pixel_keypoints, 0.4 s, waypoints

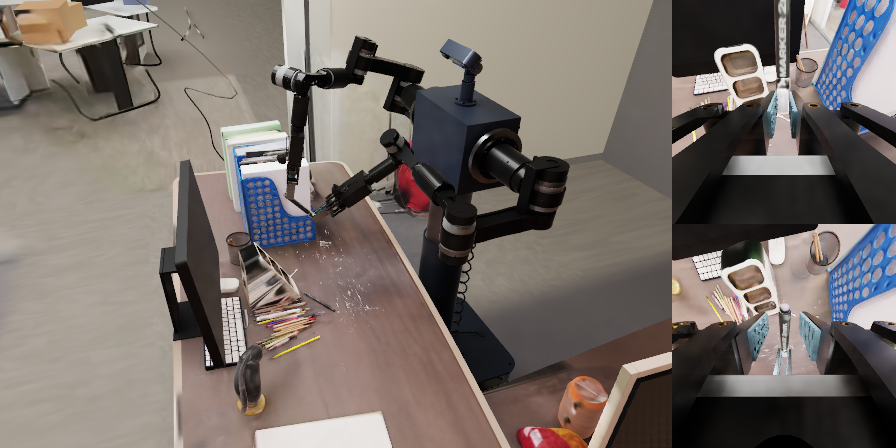R -145 -102 1583, -15 85 50, -9 -51 85, 36. L -61 -29 1636, -78 52 35, -2 -58 82, 13. Camera 1154, 0 -83 -56

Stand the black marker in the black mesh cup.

R459409506455465508455455503 L510458502483484500482490505
